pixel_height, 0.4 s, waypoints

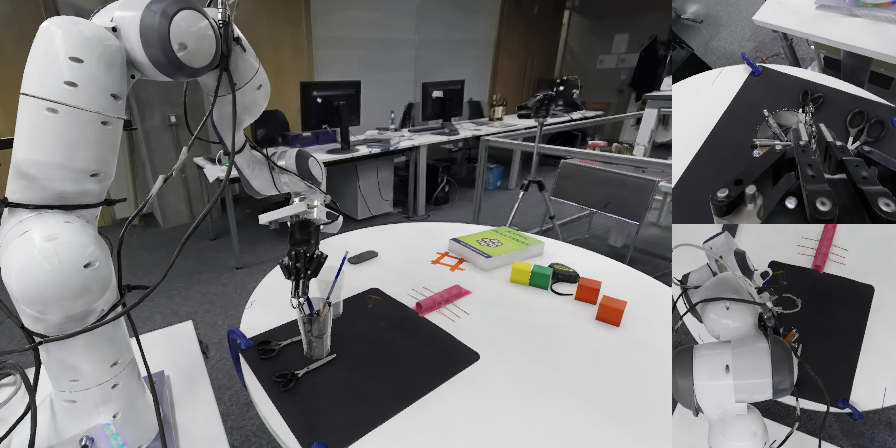R -95 438 710, -6 67 -74, -85 35 39, 14. Camera 579, -1 37 93, 100 3 0

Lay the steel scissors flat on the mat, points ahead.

R299293142501500499499
